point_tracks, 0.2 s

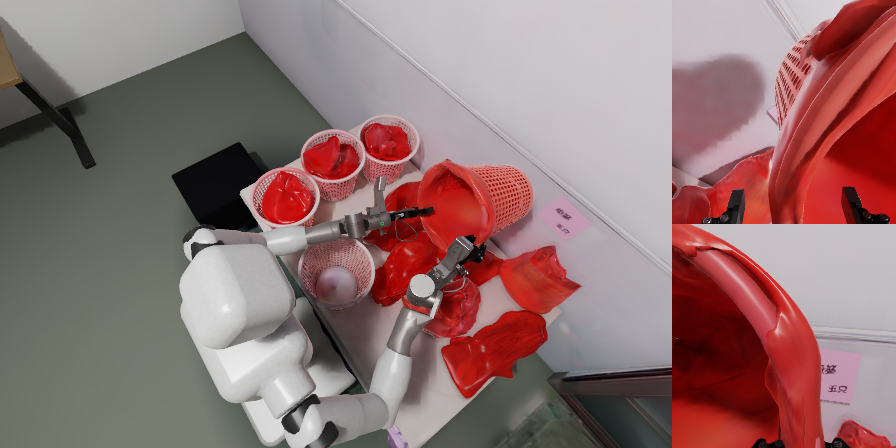R 434 44 978, 78 -55 30, 62 66 -41, 8. L 315 -53 1166, 97 -22 14, 17 10 -98, 70. Camera 1576, 0 -45 -89
0: (454.9, 262.4, 0.942)
1: (478.3, 235.6, 0.984)
2: (485.9, 242.1, 0.972)
10: (393.1, 216.4, 1.149)
11: (430.7, 209.9, 1.122)
12: (419.7, 208.5, 1.210)

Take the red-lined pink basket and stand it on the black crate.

0: (454.9, 262.5, 0.942)
1: (479.4, 236.6, 0.982)
2: (484.8, 241.2, 0.974)
10: (394.3, 216.1, 1.150)
11: (431.9, 209.6, 1.122)
12: (420.9, 208.2, 1.210)
